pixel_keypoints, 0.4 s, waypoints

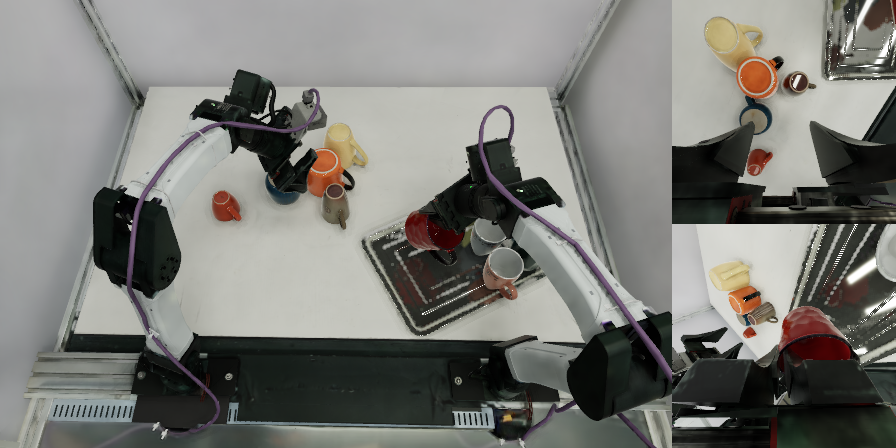R 177 -27 889, -26 -6 96, 52 83 19, 7. L -83 -111 962, 62 18 77, 41 75 -51, 90. Camera 940, -2 -49 -87

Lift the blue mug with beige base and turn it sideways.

R611477535597498536602510524 L414388523460444541427399533
